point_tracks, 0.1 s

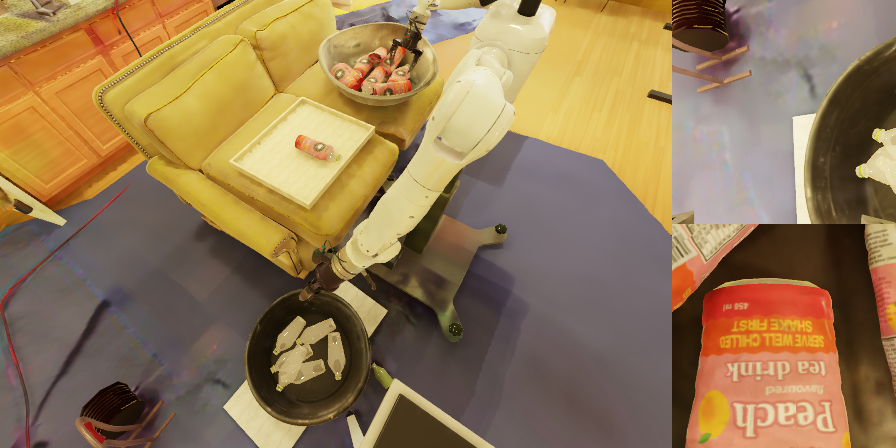R 308 -750 1433, -25 67 70, -85 -50 17, 84. L -75 203 870, -59 57 57, 56 -23 80, 55. Camera 1127, -2 -52 -85
0: (411.4, 39.1, 1.349)
1: (410.3, 71.3, 1.424)
2: (391.0, 62.3, 1.441)
10: (334.4, 274.5, 0.801)
11: (317.9, 288.8, 0.900)
12: (301.7, 299.6, 0.840)

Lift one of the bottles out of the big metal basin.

0: (411.1, 44.3, 1.365)
1: (410.1, 75.9, 1.440)
2: (390.8, 66.8, 1.457)
10: (335.0, 270.3, 0.802)
11: (319.5, 283.6, 0.904)
12: (302.6, 294.3, 0.845)
